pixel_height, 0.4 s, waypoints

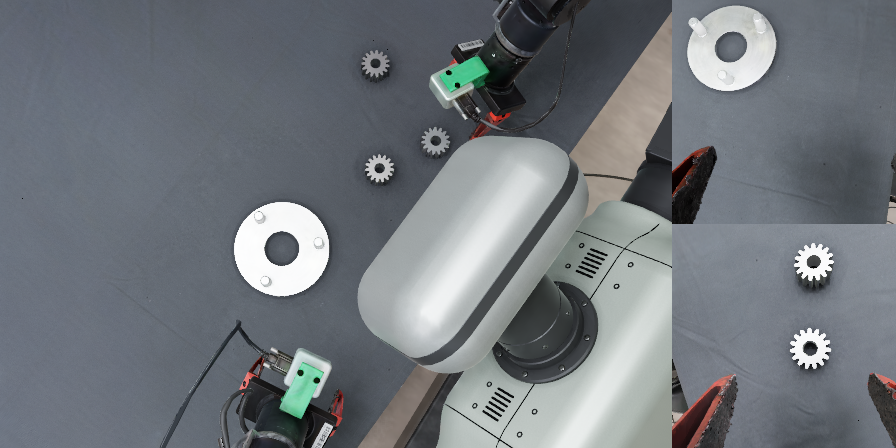R 172 1080 351, -37 86 -36, -49 15 86, 69. L -45 1044 -7, 17 83 53, 89 9 -44, 93. Camera 1205, 0 98 18, 100 0 0

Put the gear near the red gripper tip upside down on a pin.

R443112086496460527499 L302364154528552512500
